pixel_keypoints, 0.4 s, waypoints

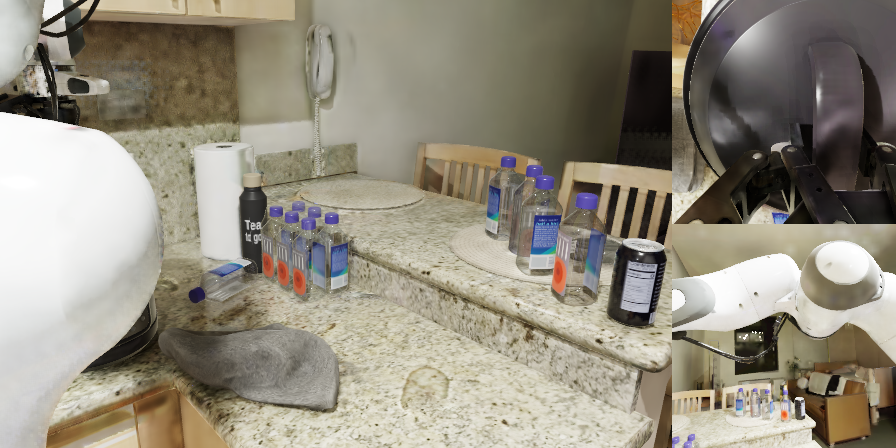R -458 -41 898, 1 96 27, -77 -17 62, 41. Camera 495, 0 -96 -29

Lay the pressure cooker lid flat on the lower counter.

R220357500234464516229462488
